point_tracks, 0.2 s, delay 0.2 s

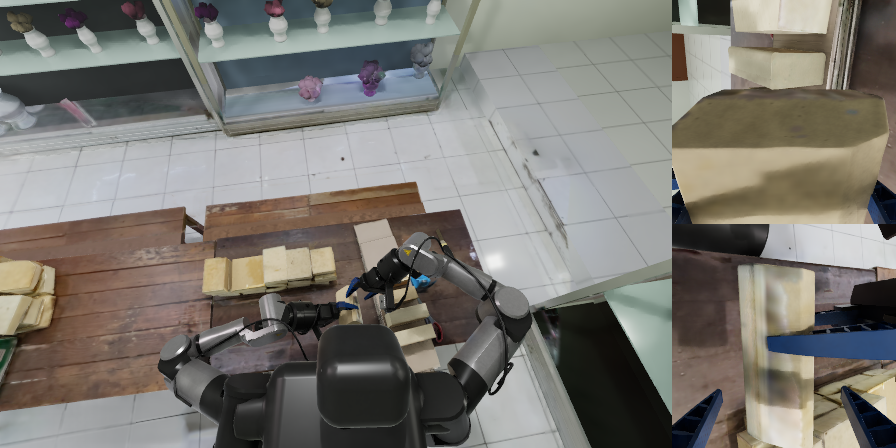R 73 245 981, -54 64 54, -81 -23 -54, 77. L 39 307 999, 82 15 56, -54 54 65, 90. Camera 1259, -1 -45 -89
0: (379.6, 276.8, 0.916)
1: (368.2, 297.2, 1.007)
2: (346.3, 294.5, 0.955)
10: (317.9, 313.4, 0.931)
11: (338.7, 317.7, 1.034)
12: (356.6, 306.9, 0.963)

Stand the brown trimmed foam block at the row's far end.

0: (375.4, 280.9, 0.929)
1: (364.7, 300.9, 1.020)
2: (342.7, 298.4, 0.968)
10: (317.9, 313.3, 0.931)
11: (341.8, 315.8, 1.021)
12: (353.1, 309.0, 0.976)
